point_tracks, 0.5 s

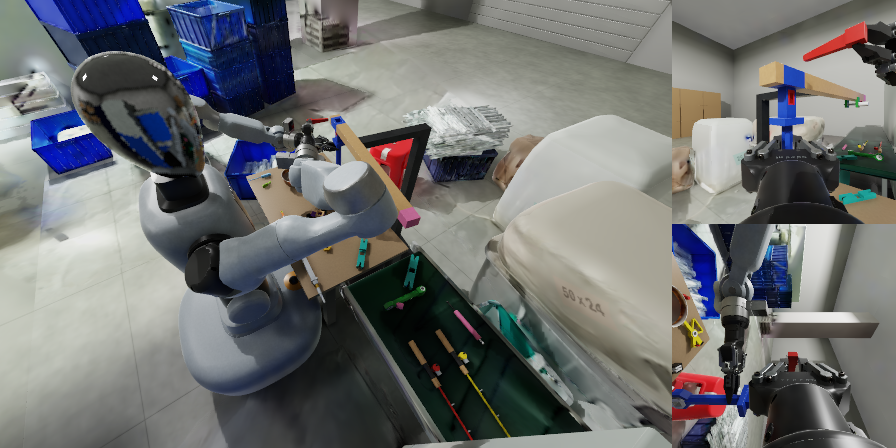R -94 -365 960, -1 -76 65, 0 -65 -76, 18. L 8 -314 1093, 90 26 -34, -42 69 -59, 20. Camera 1304, 0 -65 -76
0: (308.0, 141.7, 0.882)
1: (310.4, 128.0, 0.974)
2: (309.6, 118.2, 0.946)
10: (312.4, 143.2, 1.133)
11: (335.8, 150.4, 1.081)
12: (339.8, 145.3, 1.104)

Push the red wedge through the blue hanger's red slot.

0: (308.0, 141.7, 0.882)
1: (310.2, 125.8, 0.968)
2: (309.8, 120.6, 0.952)
10: (312.2, 141.7, 1.127)
11: (336.8, 147.2, 1.080)
12: (338.8, 144.7, 1.092)
